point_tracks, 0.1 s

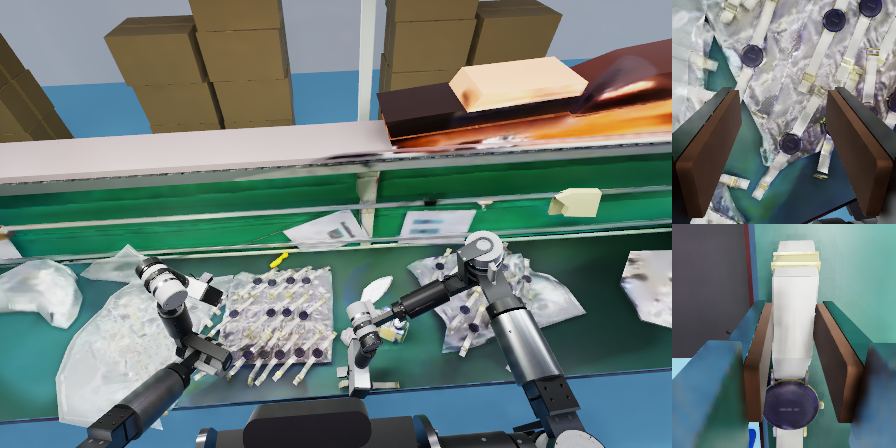R 45 497 1038, -15 68 72, -2 -73 68, 17. L -370 224 995, 15 42 89, 93 25 -28, 35. Camera 1146, -2 -68 -73
0: (357.9, 368.2, 0.952)
1: (350.7, 388.4, 1.025)
2: (350.1, 376.0, 1.051)
10: (191.9, 288.3, 0.888)
11: (221.0, 301.1, 0.988)
12: (205.9, 295.3, 1.003)

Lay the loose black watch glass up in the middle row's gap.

0: (367.3, 364.3, 0.933)
1: (353.2, 383.3, 1.007)
2: (352.8, 372.9, 1.027)
10: (191.9, 288.3, 0.888)
11: (220.8, 301.0, 0.988)
12: (206.1, 295.4, 1.003)
